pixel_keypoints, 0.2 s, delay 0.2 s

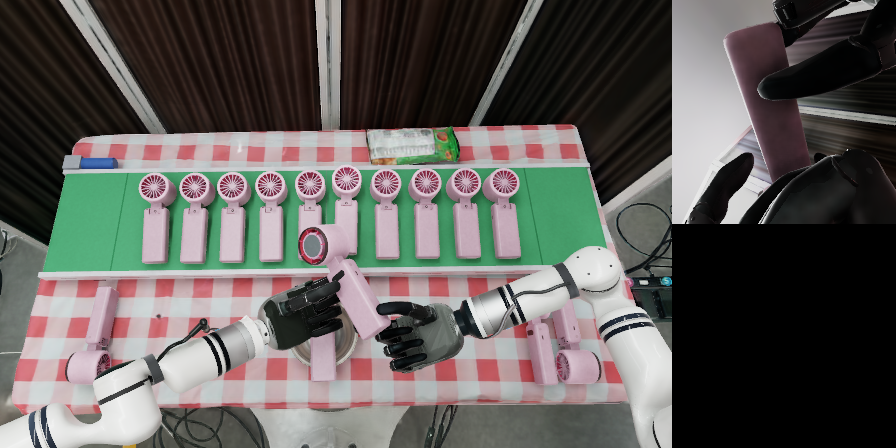R 47 132 616, -78 -57 -25, -58 53 62, 46, tips -31 94 117, -47 130 134, -42 84 79, -49 82 58, -69 84 49. L 10 85 640, 61 -70 -37, 40 -12 91, 44, tips 17 94 119, 37 129 140, 40 86 94, 46 86 65, 62 90 52. Camera 889, 0 -37 -93

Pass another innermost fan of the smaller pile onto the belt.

R633680466567607518554625509i500500500m500500500 L442686524498605532478624523i500501500l500500500
